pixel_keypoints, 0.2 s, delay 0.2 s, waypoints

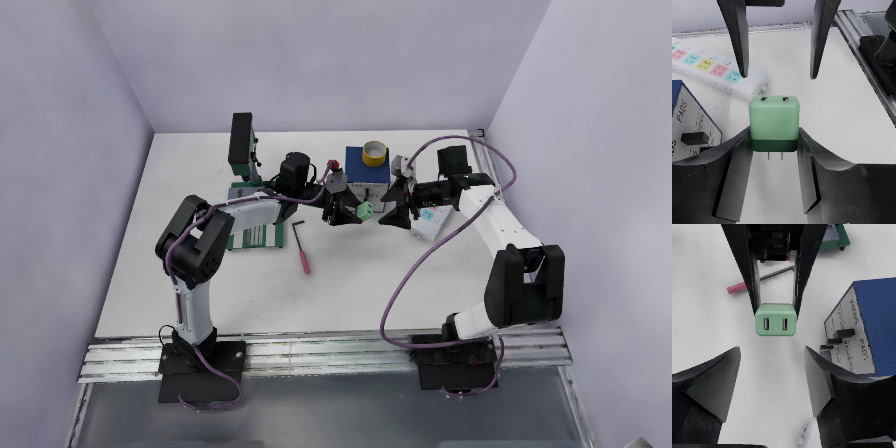R 117 -37 900, -92 9 38, 13 -85 51, 62. L 57 -30 933, 98 19 6, -14 85 -51, 41. Camera 954, 1 -51 -86

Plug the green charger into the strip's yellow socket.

R587469511536499509539455512 L476468499522487512523478489
